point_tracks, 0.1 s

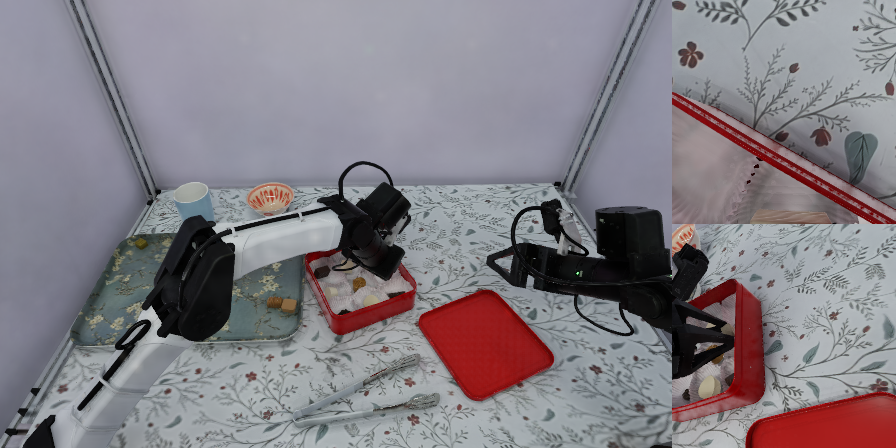R 300 69 680, -50 -5 87, 85 17 50, 92. L 101 85 836, 33 35 87, 78 41 -47, 38. Camera 667, -3 -75 -66
0: (585.6, 276.0, 0.576)
1: (490.8, 260.3, 0.652)
2: (532.3, 268.3, 0.708)
10: (369.2, 247.3, 0.731)
11: (396.0, 271.2, 0.822)
12: (372.6, 258.4, 0.849)

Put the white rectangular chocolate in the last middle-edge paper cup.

0: (585.4, 276.1, 0.576)
1: (490.7, 260.3, 0.652)
2: (532.1, 268.3, 0.708)
10: (367.6, 252.4, 0.741)
11: (395.4, 278.7, 0.829)
12: (368.3, 263.2, 0.861)
